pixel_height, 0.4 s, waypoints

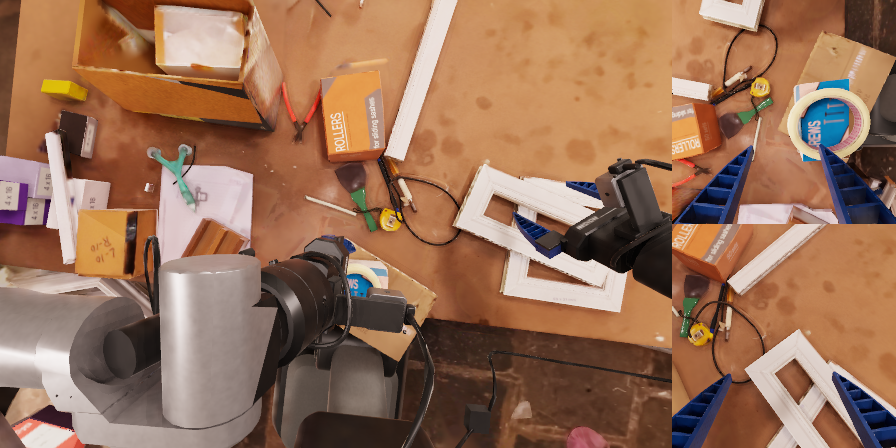R 359 501 22, -25 87 43, 87 0 50, 102. L 15 461 -87, 38 93 1, -10 6 -99, 65. Camera 728, 0 100 -3, 100 0 0

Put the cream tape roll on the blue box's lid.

R547204228500500500501 L336263294502499499537
